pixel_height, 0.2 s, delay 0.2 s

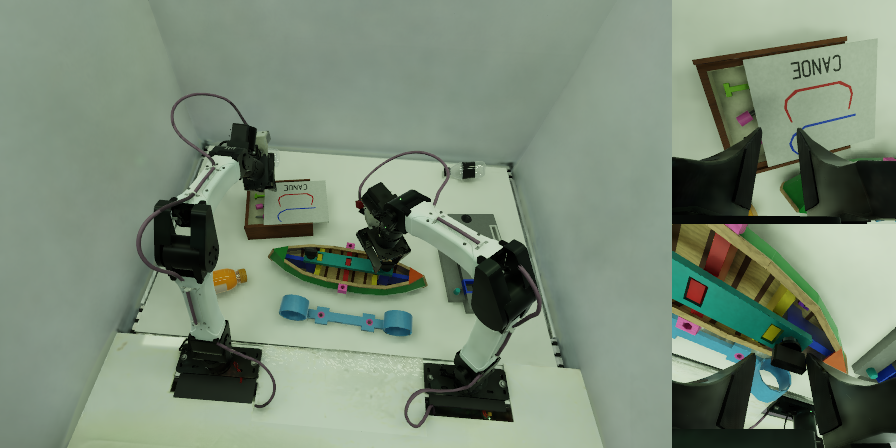R 146 829 442, -9 98 15, 90 2 43, 53. L -183 802 676, 21 81 55, 98 -20 -8, 36. Camera 944, 2 83 56, 100 -2 0

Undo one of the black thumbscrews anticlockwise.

R388263113500614498501 L268187142
